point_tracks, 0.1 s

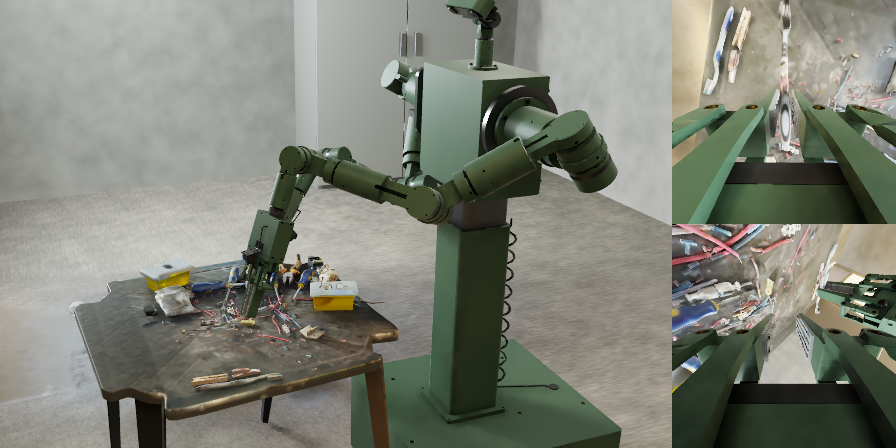R -193 100 1889, -40 77 -49, 23 -43 -87, 27. L -190 186 1731, -28 95 13, -58 -28 77, 14. Camera 860, 0 -94 -34
0: (277.5, 227.2, 1.948)
1: (254.1, 269.7, 1.909)
2: (257.0, 262.0, 1.868)
10: (264.4, 257.1, 1.715)
11: (245.9, 305.9, 1.744)
12: (253.6, 311.4, 1.718)

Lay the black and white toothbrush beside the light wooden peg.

0: (277.5, 227.2, 1.948)
1: (254.1, 269.7, 1.909)
2: (257.0, 261.9, 1.868)
10: (260.2, 271.7, 1.686)
11: (242.3, 320.7, 1.717)
12: (247.5, 326.0, 1.694)
